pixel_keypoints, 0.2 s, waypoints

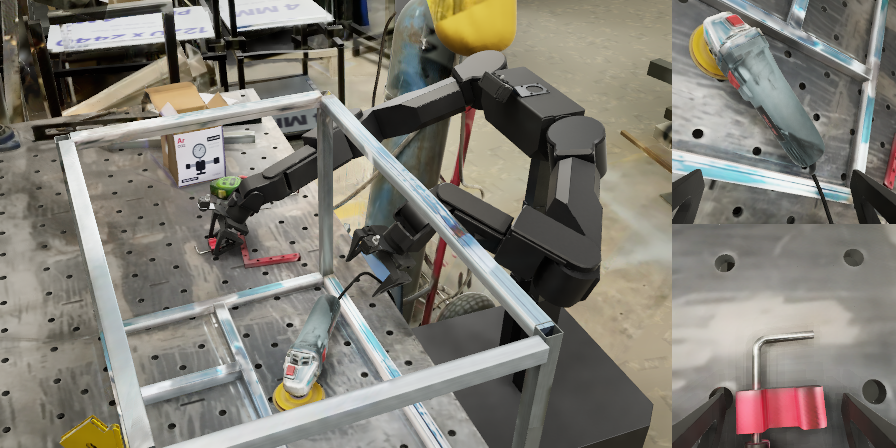R -305 50 1979, -59 75 30, -30 -54 79, 70. L 56 101 1550, -62 68 39, -56 -73 38, 89. Camera 1175, 0 -83 -56

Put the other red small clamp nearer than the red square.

R406470498384540496377508499 L567515500512543501545609499
